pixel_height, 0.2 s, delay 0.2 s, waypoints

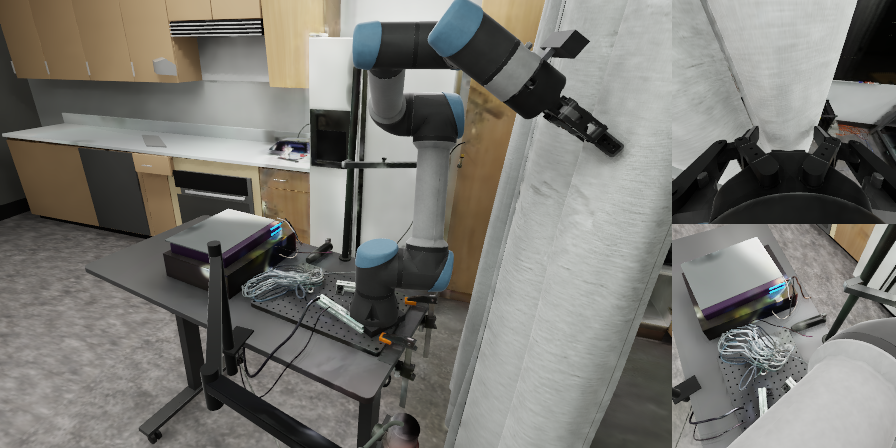R 399 124 581, 82 56 -14, -18 1 -98, 85. Camera 746, 0 41 91, 100 0 0

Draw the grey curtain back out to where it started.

R605145623499500500501
